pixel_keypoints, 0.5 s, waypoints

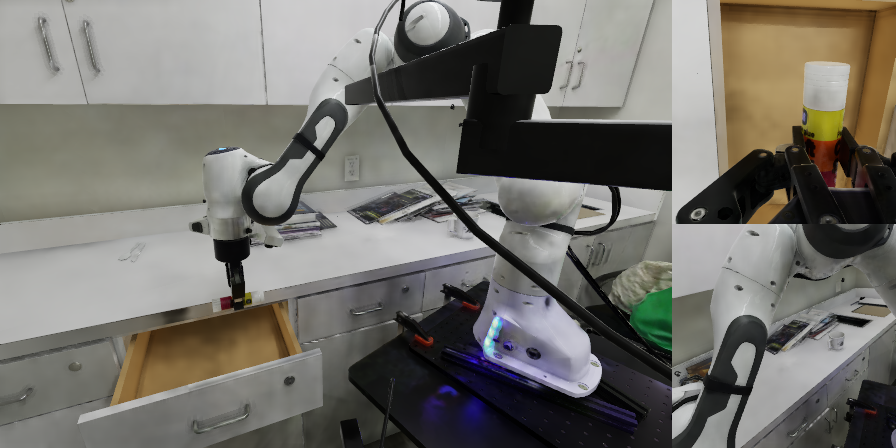R -229 179 732, -2 94 34, 40 32 -86, 29. Camera 466, 0 -94 -34

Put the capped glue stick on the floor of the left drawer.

R400618545405676527406684562
